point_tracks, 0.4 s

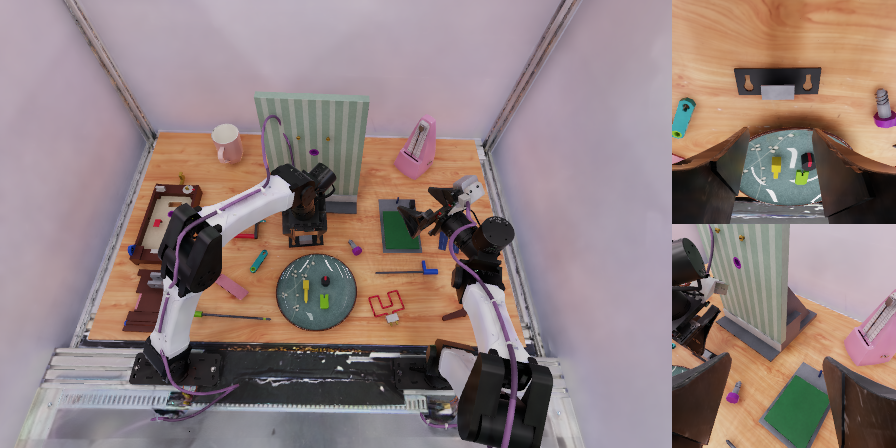R 186 -56 803, -59 -72 35, 80 -50 32, 86. L -80 23 952, -3 26 96, 100 -6 5, 60. Camera 917, 2 -50 -86
0: (455.8, 238.5, 0.761)
1: (400.8, 210.9, 0.787)
2: (434.9, 188.4, 0.820)
10: (303.4, 220.5, 0.836)
11: (321.0, 231.8, 0.954)
12: (291.2, 233.7, 0.950)

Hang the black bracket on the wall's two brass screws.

0: (455.9, 238.6, 0.761)
1: (400.8, 211.0, 0.786)
2: (435.0, 188.4, 0.820)
10: (302.7, 220.9, 0.838)
11: (319.8, 232.2, 0.956)
12: (290.1, 234.1, 0.951)
